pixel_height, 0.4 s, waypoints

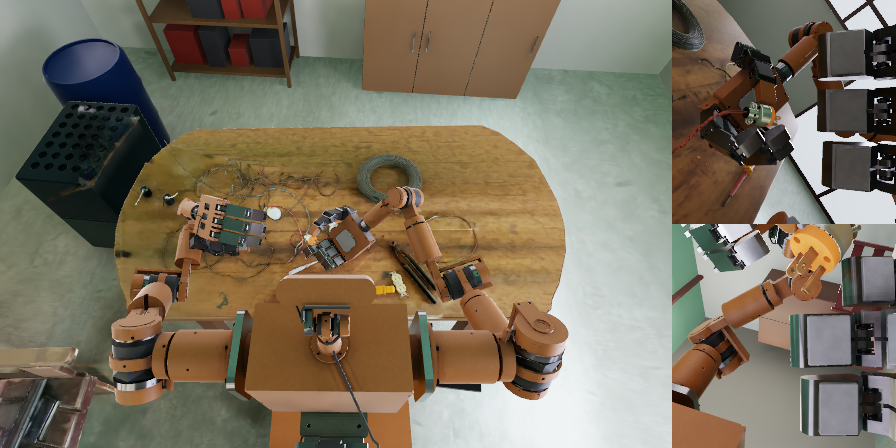R -104 1079 614, -62 -65 -43, 7 -60 80, 15, tips -139 -54 128, -139 -96 114, -88 -100 114, -68 -126 103. L -276 1011 573, 62 77 14, 73 -64 24, 35, tips -135 64 125, -133 105 123, -108 131 123, -81 152 113. Camera 1283, -2 85 53, 100 3 0

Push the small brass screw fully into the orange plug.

R312242203512496495498t500500500i500500500m500500500r500500500 L245241273500500500499t500500500i500500500m500500500r500500500
